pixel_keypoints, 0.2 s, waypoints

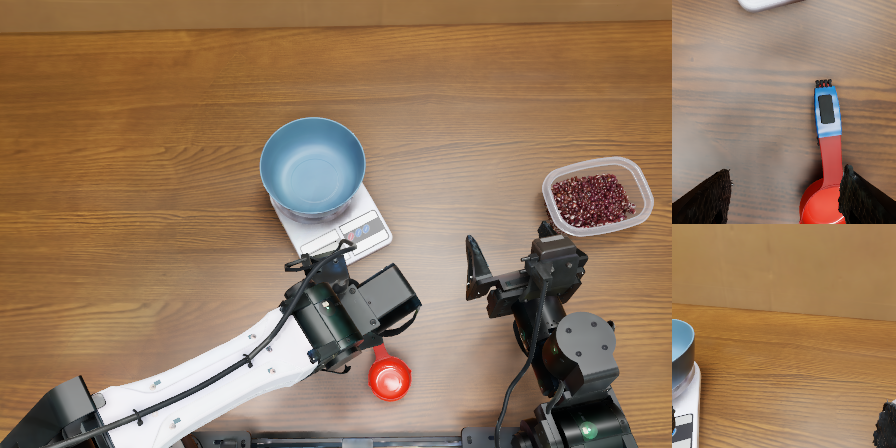R 220 18 724, -19 -85 50, 98 -19 5, 89. L 7 142 790, 6 13 99, 97 -26 -3, 50. Camera 904, -2 -34 -94

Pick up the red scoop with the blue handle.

R705651500 L520648509545649505501668503
